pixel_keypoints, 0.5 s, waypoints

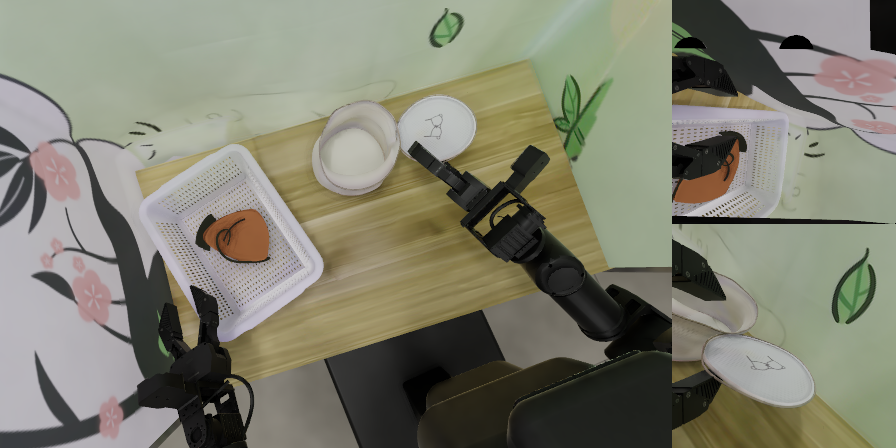R 181 -150 746, -50 -65 58, 66 15 73, 86. L -292 145 683, -46 -67 58, 82 -57 -2, 54. Camera 839, 0 -13 -99

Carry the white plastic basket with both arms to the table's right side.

R581456429526401454566396418 L363695500365595500333630500
